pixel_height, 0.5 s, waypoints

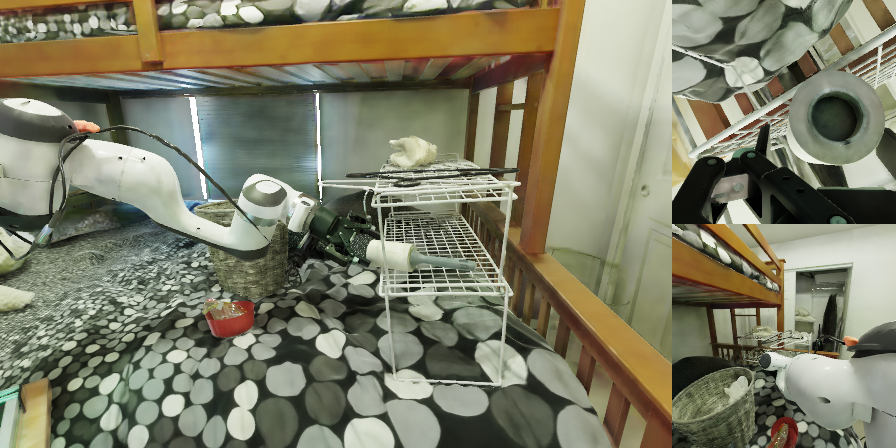R 88 301 754, 87 40 -28, 46 -48 75, 79. Camera 499, 0 30 96, 100 2 0

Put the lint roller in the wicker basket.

R380253189499498498501
